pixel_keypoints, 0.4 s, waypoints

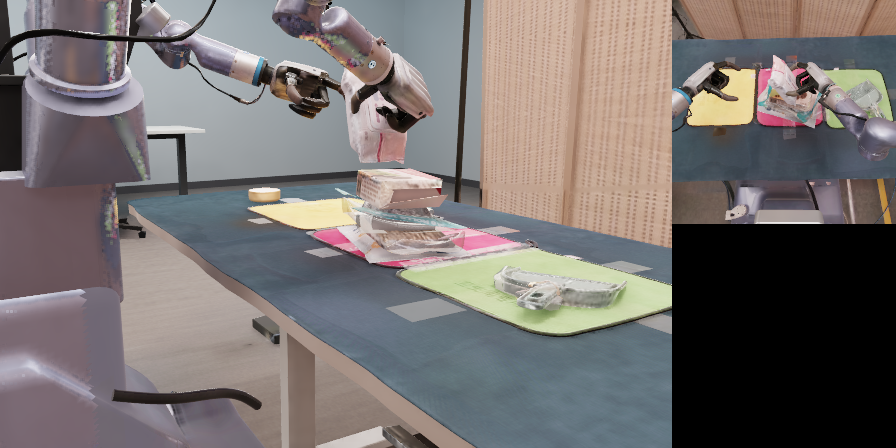R 68 -186 1002, -43 -8 90, 90 -4 43, 75, tips -41 79 127, -54 144 135, -60 80 103, -62 71 73, -74 69 56. L -23 -228 1136, 52 44 -73, 83 -6 55, 97, tips 4 60 143, 14 147 150, 30 78 108, 41 74 87, 54 72 71. Camera 246, 0 -98 -20

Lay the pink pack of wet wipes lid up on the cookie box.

R581291505533335516559338494t500500500m500500500 L449298535501342552450336547t500500500i500500500r500500500
